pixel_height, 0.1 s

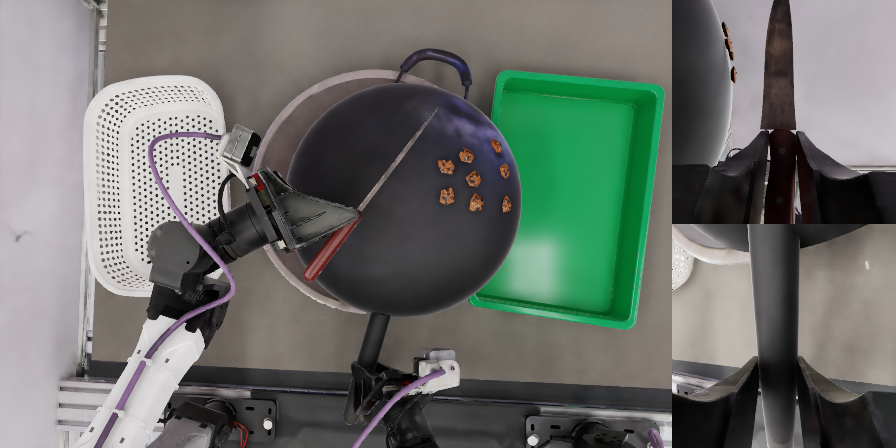R -45 764 -182, -35 59 73, 81 58 -7, 30. L -61 586 41, 90 0 44, 1 -100 -3, 23. Camera 857, -12 99 4, 99 12 0

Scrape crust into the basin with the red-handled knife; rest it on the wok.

R368367094500500500470 L355222251503502506477
